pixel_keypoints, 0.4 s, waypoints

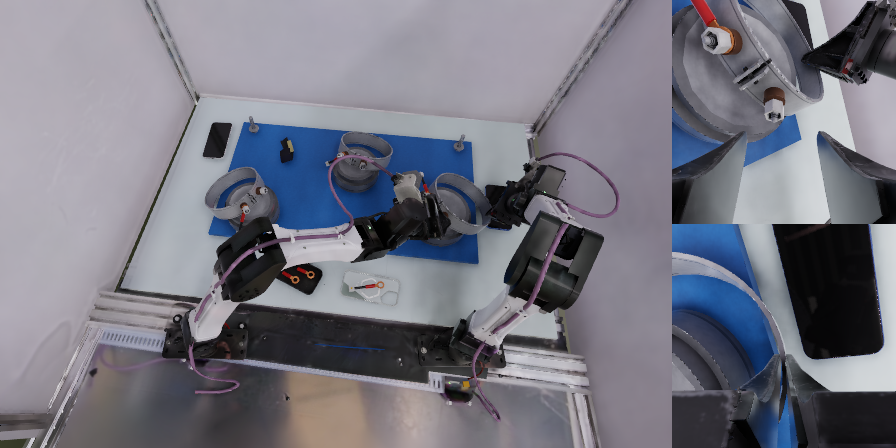R 427 -31 1006, -1 -14 99, 87 48 8, 5. L 243 -8 902, 67 -38 64, 68 -1 -73, 57. Camera 937, -1 -47 -88

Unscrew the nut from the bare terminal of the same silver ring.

R676491500652481500658486500 L575527506613511521586481494
